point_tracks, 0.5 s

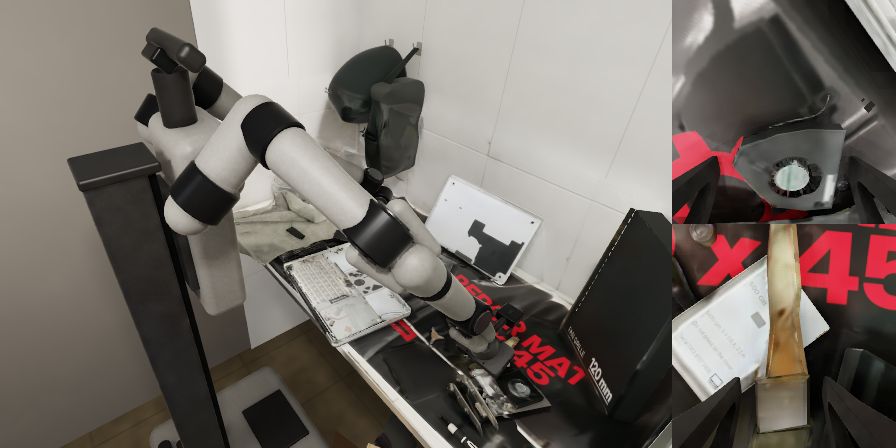R 341 304 921, 37 56 74, 62 45 -65, 51. L 157 87 1263, 0 83 56, -96 -16 23, 81. Camera 802, 0 -83 -56
0: (482.4, 341.5, 0.832)
1: (474.9, 349.7, 0.944)
2: (502.3, 370.7, 0.898)
10: (390.1, 219.9, 1.195)
11: (371.0, 249.6, 1.274)
12: (403.6, 255.3, 1.251)

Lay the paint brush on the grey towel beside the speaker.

0: (481.9, 341.4, 0.833)
1: (480.6, 355.0, 0.934)
2: (495.1, 366.0, 0.909)
10: (390.3, 219.8, 1.196)
11: (376.5, 250.5, 1.270)
12: (397.9, 254.3, 1.255)
